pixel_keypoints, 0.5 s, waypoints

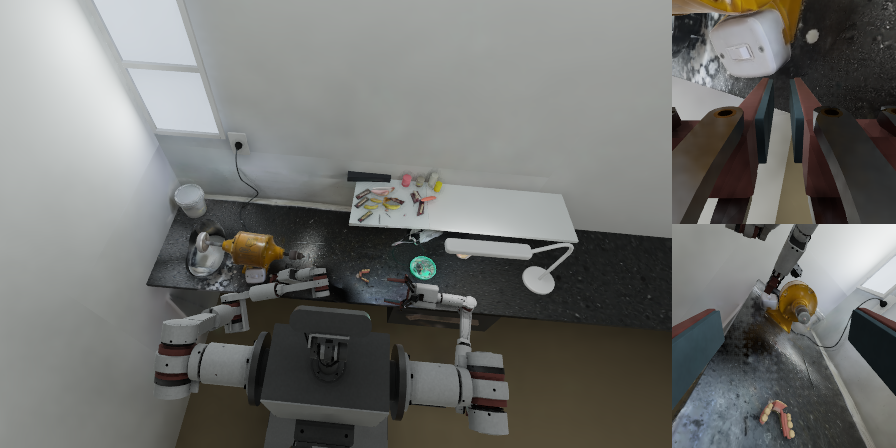R 191 252 1349, -99 -14 7, 13 -98 -18, 76. L -248 228 1422, -61 22 76, 79 26 55, 11. Camera 1389, 2 -57 -82

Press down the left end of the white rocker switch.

R581605500548618501551578499 L427599501414588498410584502
